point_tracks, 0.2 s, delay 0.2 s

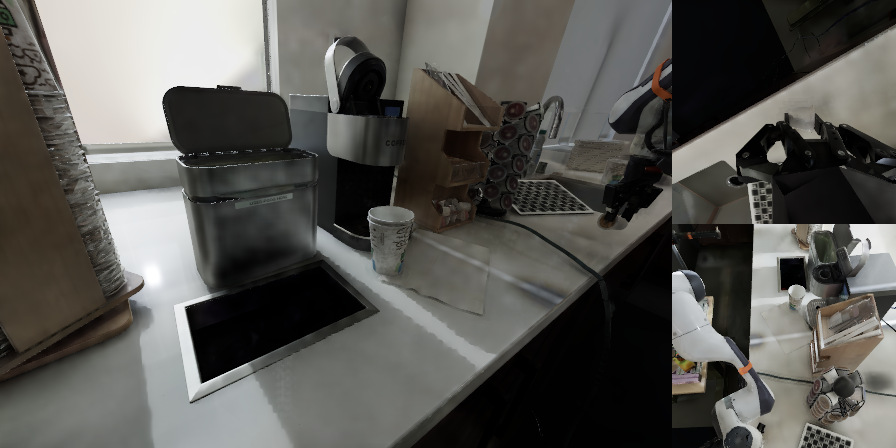R 781 -18 749, -5 90 43, -100 -2 -7, 46. Camera 320, 5 -91 -42
0: (641.3, 175.4, 0.697)
1: (628.6, 217.9, 0.752)
2: (606.9, 217.4, 0.747)

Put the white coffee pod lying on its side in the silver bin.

0: (650.3, 127.5, 0.588)
1: (624.8, 181.0, 0.642)
2: (615.8, 180.4, 0.638)
